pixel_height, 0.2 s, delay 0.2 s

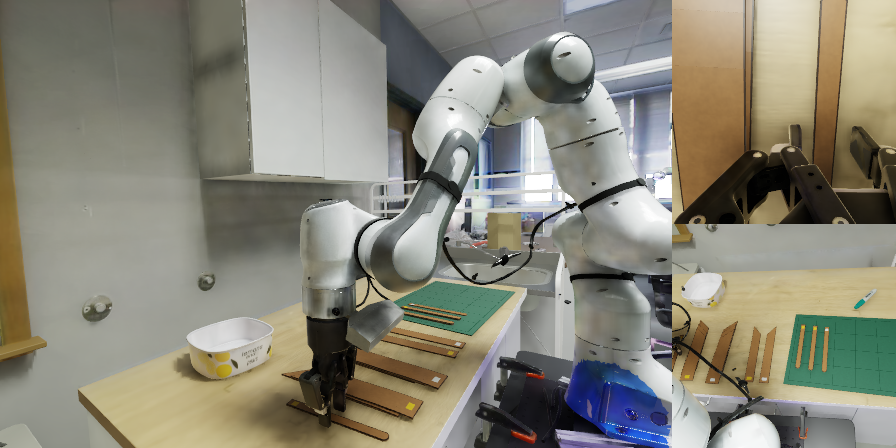R -19 347 518, 0 100 0, -53 0 -85, 39. Camera 362, 0 7 100, 100 4 0

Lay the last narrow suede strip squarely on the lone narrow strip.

R333411015500500500461
